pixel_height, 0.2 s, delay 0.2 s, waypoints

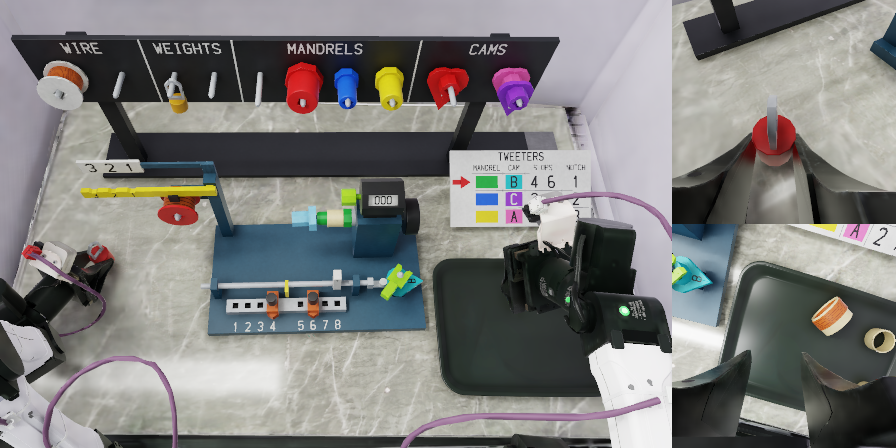R 304 760 297, -18 76 62, 96 -1 29, 47. L -407 903 391, 44 15 88, 89 7 -45, 34. Camera 951, 2 89 46, 100 -3 0

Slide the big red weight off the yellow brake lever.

R520281191499500500499 L108266030493505494466
